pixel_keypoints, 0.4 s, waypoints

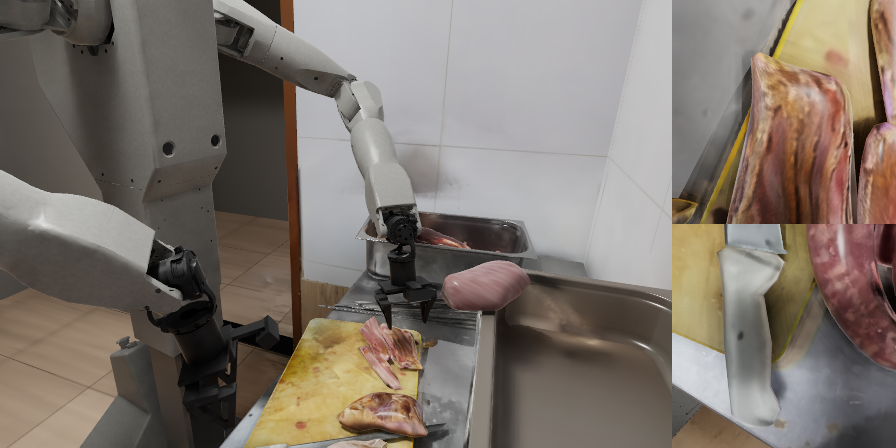R -160 260 621, 25 89 38, 18 34 -92, 89. L 160 218 936, 10 98 15, -98 12 -16, 80. Base. Head 7 63. Camera 640, 0 -94 -34

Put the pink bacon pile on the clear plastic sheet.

R363665500395722500391802500 L567572498551654498590643498 B500500500
